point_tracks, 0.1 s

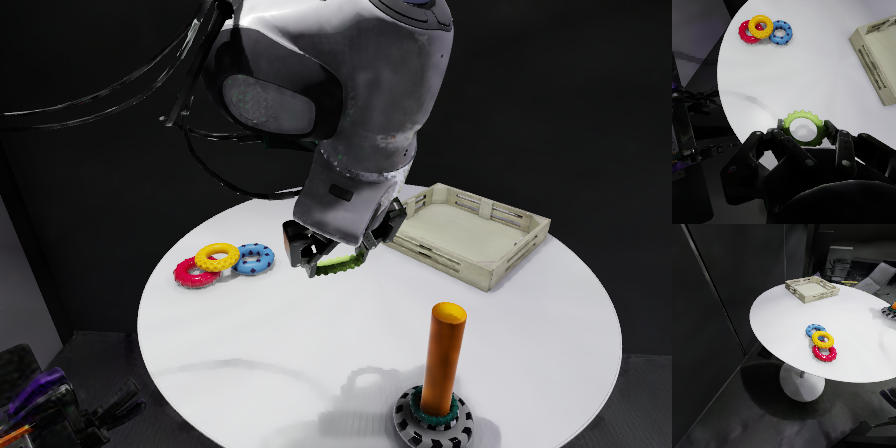R -1 48 561, -14 57 81, 92 -22 32, 66. Camera 528, -1 -87 -48
0: (351.4, 204.7, 0.464)
1: (303.3, 270.2, 0.547)
2: (365.8, 253.5, 0.575)

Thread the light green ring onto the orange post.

0: (390.4, 200.3, 0.450)
1: (349.9, 270.5, 0.533)
2: (383.0, 262.0, 0.549)
